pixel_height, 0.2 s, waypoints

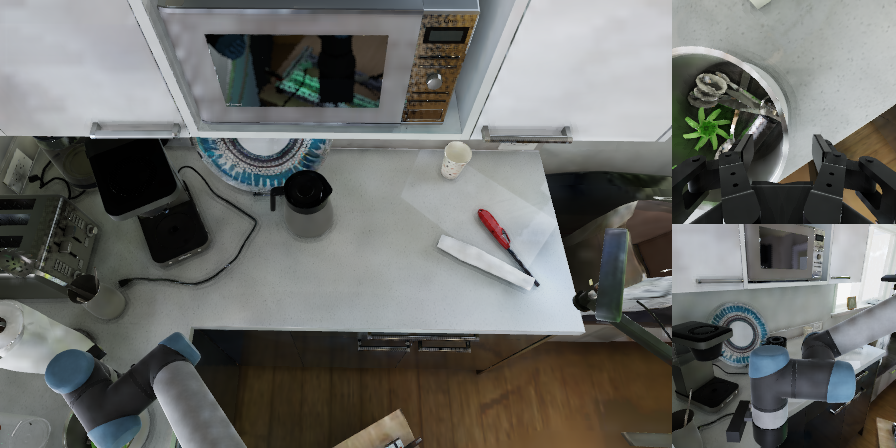R -495 1096 100, -6 100 -7, 65 9 76, 52. Camera 1220, 0 89 46, 100 0 0

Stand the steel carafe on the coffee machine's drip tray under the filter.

R125396127500500500501
